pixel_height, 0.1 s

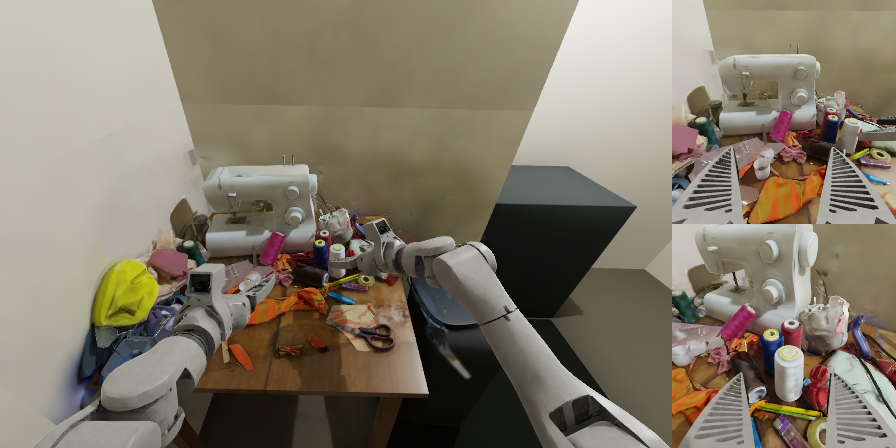R 42 542 609, -49 57 66, 81 1 59, 106. L -203 466 442, 1 39 92, 100 0 -1, 119. Base. Camera 661, 1 57 82, 100 -2 0

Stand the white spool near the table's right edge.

R345256114500500500493 L245278194500500500499
